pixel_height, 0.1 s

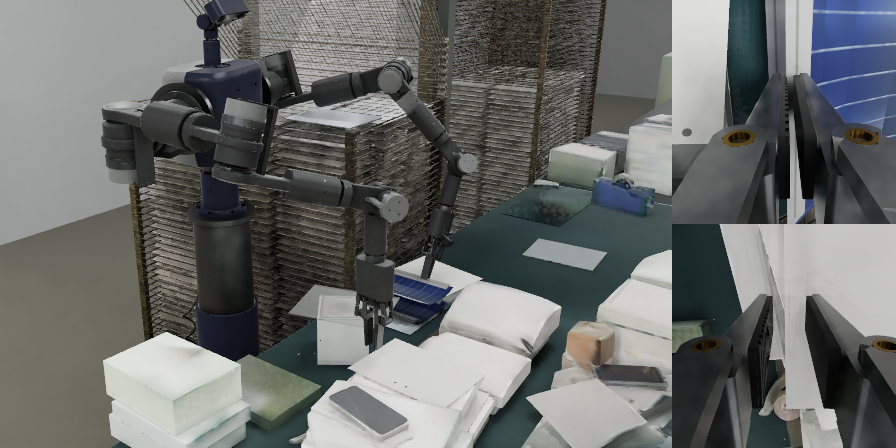R 83 793 1424, 0 100 0, 75 0 -66, 18. L 265 875 1965, -28 89 -37, -55 -46 -70, 3. Camera 951, 0 34 94, 100 0 0

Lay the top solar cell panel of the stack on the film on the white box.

R374340158500500500501 L426274079501500500497
